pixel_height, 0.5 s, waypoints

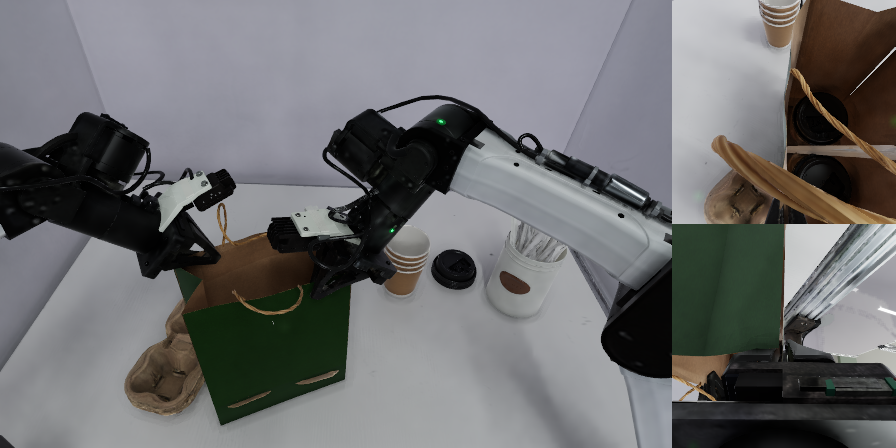R -10 418 352, -58 78 -26, 39 -1 -92, 2. L -160 417 408, 62 73 30, 47 -4 -88, 3. Camera 676, 2 66 75, 100 -3 0

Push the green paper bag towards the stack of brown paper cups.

R343272276500500500498 L234236279500500499498
